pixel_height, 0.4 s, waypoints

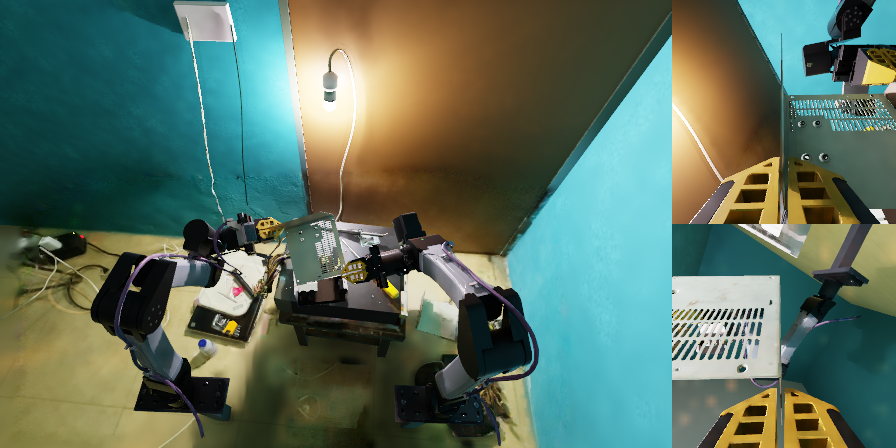R 42 762 368, -97 16 -19, 24 42 -87, 1. L -123 741 482, 97 -11 22, 24 42 -87, 1. Camera 961, 2 83 55, 100 -2 0

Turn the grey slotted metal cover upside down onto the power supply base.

R345276202502499500499 L277227222502499498499
